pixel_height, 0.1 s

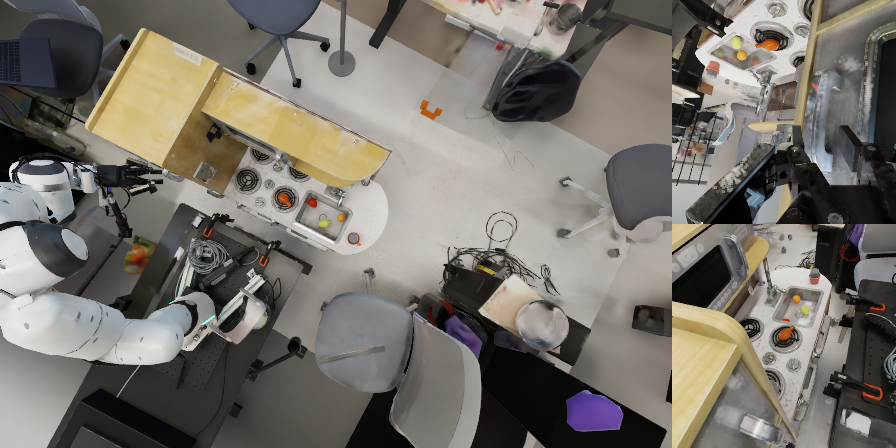R -634 942 244, 82 56 12, -27 19 94, 36. Camera 1275, 0 100 8, 100 0 0

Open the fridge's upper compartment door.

R160177332500500500501
